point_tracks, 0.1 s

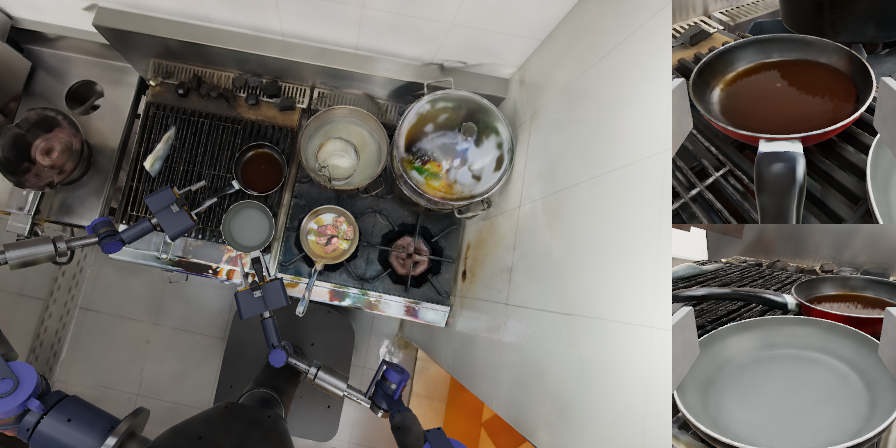R -269 115 1119, -30 -94 14, 95 -30 0, 63. L -409 -100 1124, 79 -52 31, 57 82 -7, 62. Camera 1240, 0 -14 -99
0: (261.5, 297.0, 1.102)
1: (238.8, 264.1, 1.119)
2: (263.7, 256.2, 1.119)
10: (172.4, 212.1, 1.087)
11: (214.7, 203.2, 1.121)
12: (200.7, 182.3, 1.127)

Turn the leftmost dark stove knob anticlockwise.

0: (262.6, 300.4, 1.098)
1: (239.6, 267.7, 1.115)
2: (263.2, 259.5, 1.107)
10: (172.4, 212.1, 1.087)
11: (214.7, 203.1, 1.121)
12: (200.7, 182.3, 1.127)
